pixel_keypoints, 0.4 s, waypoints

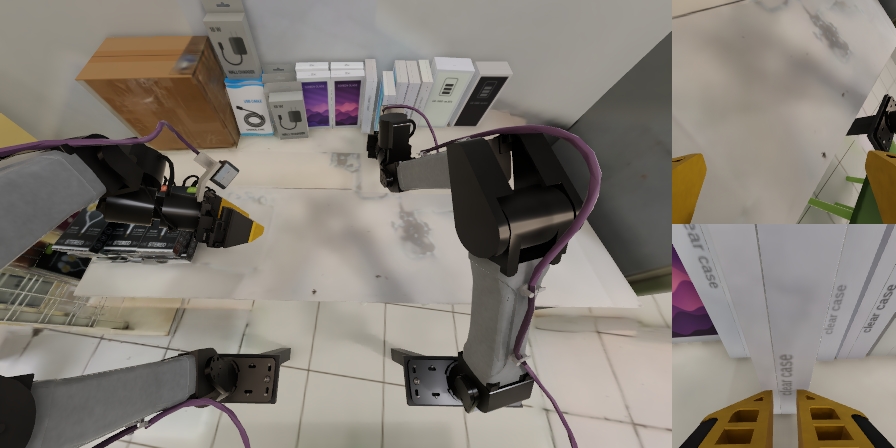R 135 -255 646, 4 -66 75, 100 4 -2, 9. L -164 -4 422, 78 14 61, 57 26 -78, 92. Camera 525, -2 -43 -90

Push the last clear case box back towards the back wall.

R551379531539355525552355524 L337480500424510494407487505
